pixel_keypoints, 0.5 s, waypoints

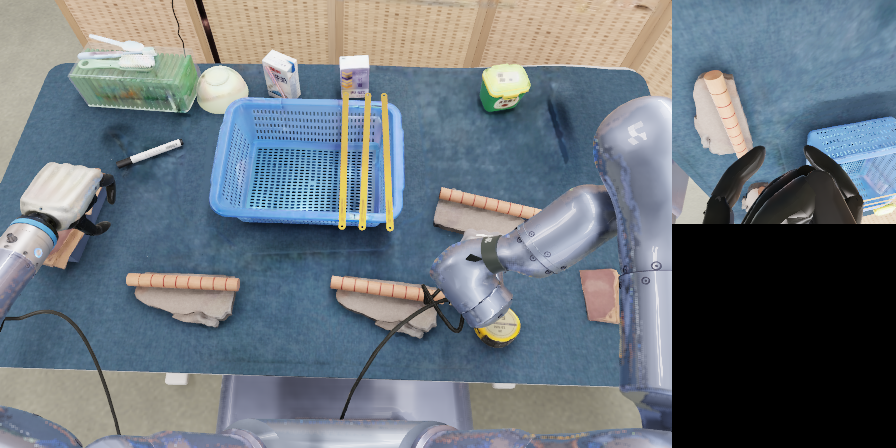R 220 101 802, -40 60 69, 32 -61 72, 41, tips -31 94 115, -50 126 135, -46 76 90, -56 72 72, -63 75 50. L -372 -18 766, 45 30 84, 10 -95 29, 31, tips 22 94 113, 47 121 135, 39 78 83, 46 78 64, 56 80 46. Camera 826, -2 -46 -89

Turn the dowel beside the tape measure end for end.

R615514520573597505574566505 L202443500279459501270508499t499501499i500498500
